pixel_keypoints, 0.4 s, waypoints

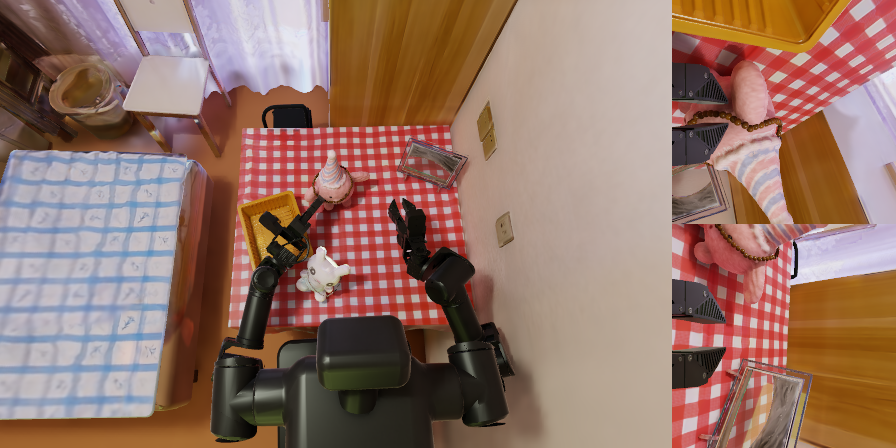R 204 -64 1155, -11 -65 75, 99 -12 5, 25. L -59 -78 1232, 45 -63 63, 48 -43 -77, 20. Camera 1221, 0 -34 -94

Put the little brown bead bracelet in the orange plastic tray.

R573507500555472500571469500 L467496506486460509482467503
